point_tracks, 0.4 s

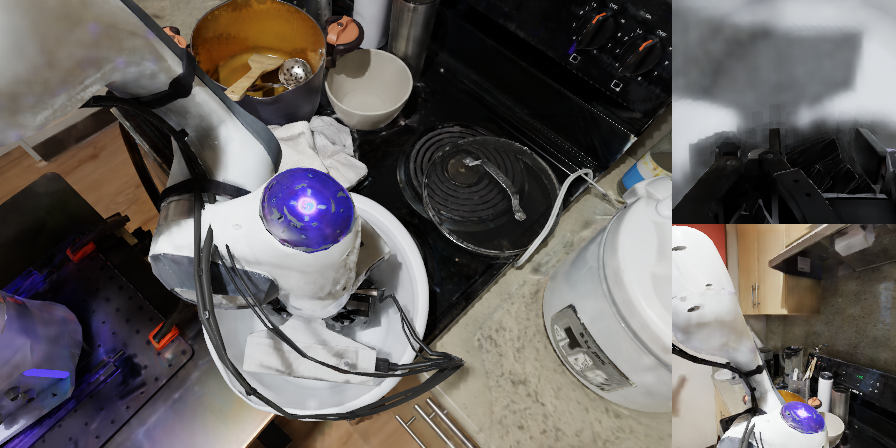R -26 136 634, 0 45 89, -99 -11 5, 52. Camera 660, 0 -45 -89
0: (314.3, 293.2, 0.527)
1: (342.8, 322.0, 0.632)
2: (293.1, 315.8, 0.636)

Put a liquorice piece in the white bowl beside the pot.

0: (315.5, 291.9, 0.530)
1: (343.6, 321.4, 0.635)
2: (294.3, 314.8, 0.639)
